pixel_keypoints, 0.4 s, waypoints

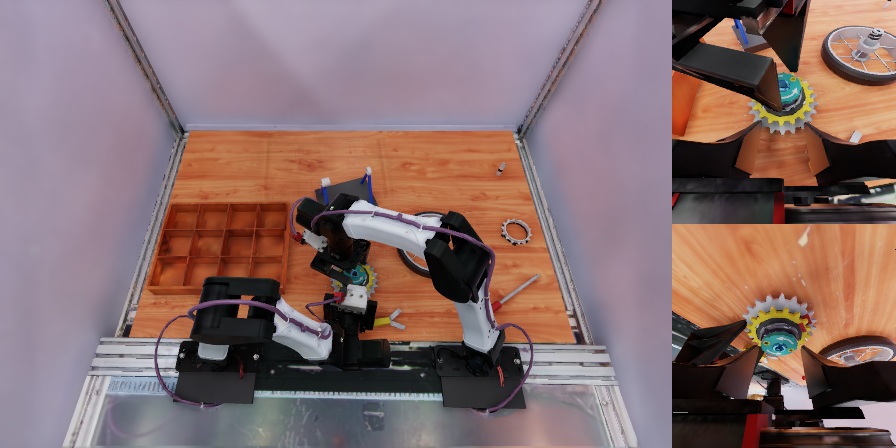R 44 121 940, 3 51 86, 48 -76 43, 69. L 38 185 940, 15 -69 71, 99 14 -8, 69. Camera 936, -2 -51 -86

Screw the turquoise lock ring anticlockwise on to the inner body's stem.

R519537499506593496531552496 L509675500525612502506608498
